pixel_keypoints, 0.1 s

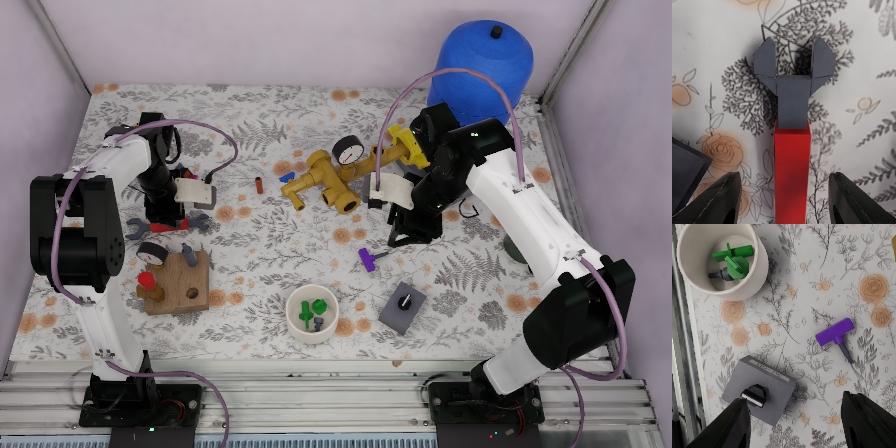R 99 10 849, -44 49 75, 9 -81 58, 42. L -331 -19 1043, -1 46 89, 15 88 -46, 43. Camera 956, 4 -49 -87

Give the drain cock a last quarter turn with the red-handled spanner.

R600452500558534498559485501 L327448514343514512344471514
